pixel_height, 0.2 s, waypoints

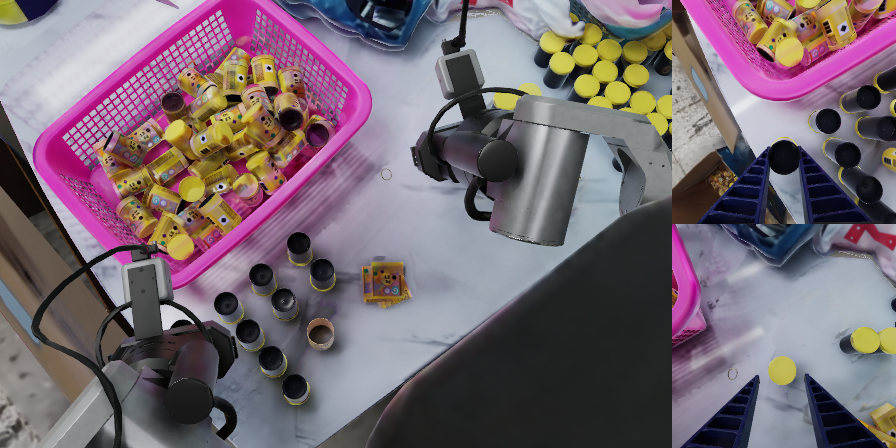R 136 827 399, -17 82 55, 96 0 30, 47. L -170 830 160, -11 86 49, 98 0 21, 28. Camera 899, 0 94 33, 100 0 0

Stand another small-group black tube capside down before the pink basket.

R443143053500500500501 L186337054500500500490
